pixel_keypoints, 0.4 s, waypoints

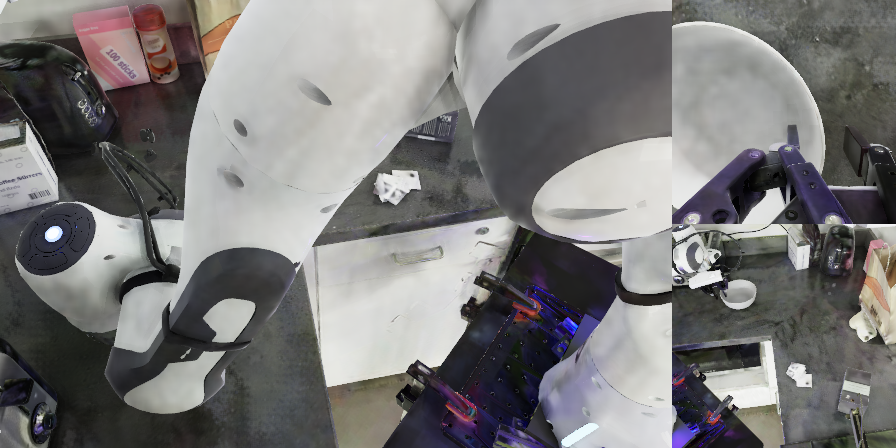R -252 176 723, -4 48 88, 21 86 -46, 40. Camera 715, 0 -66 -75

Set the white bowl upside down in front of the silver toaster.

R299645502322674489322694515
